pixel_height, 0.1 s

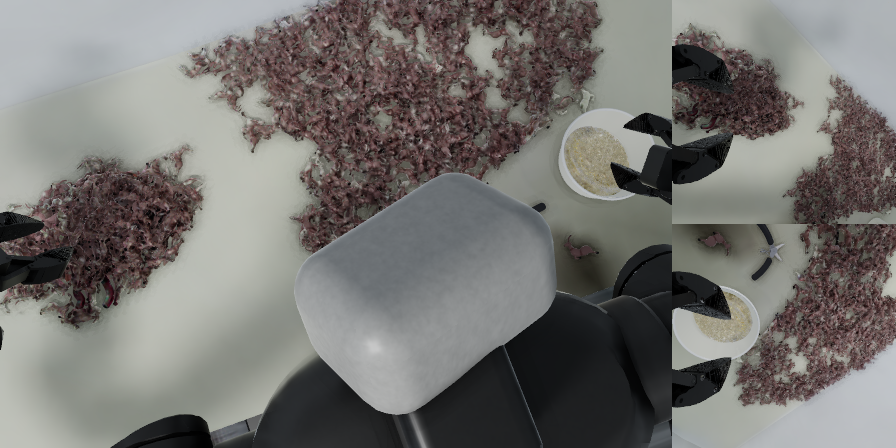R 402 997 288, -32 82 47, 24 -41 88, 48. L -371 954 150, 35 87 33, 79 -9 -61, 49. Camera 1162, 0 98 18, 100 0 0

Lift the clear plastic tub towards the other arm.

R622182143499487483485 L067239203487516504484
